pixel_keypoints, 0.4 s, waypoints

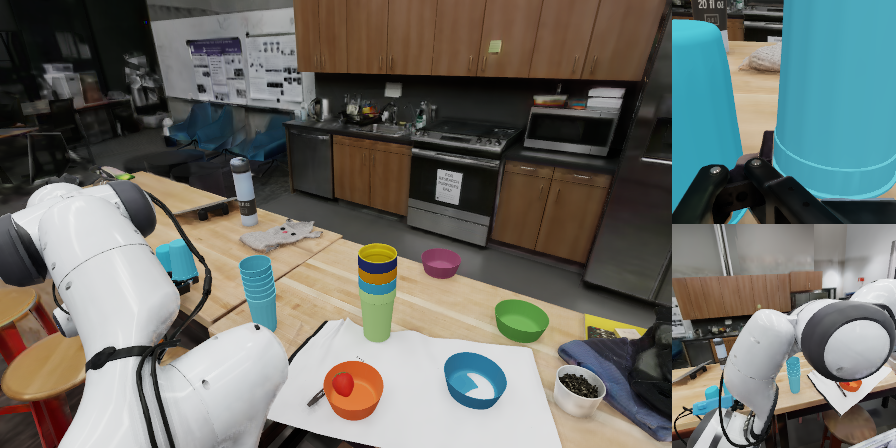R -447 156 1124, 59 -24 77, 81 21 -55, 75. Camera 653, -4 -90 -43

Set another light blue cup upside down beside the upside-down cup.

R319609514353583504363592521
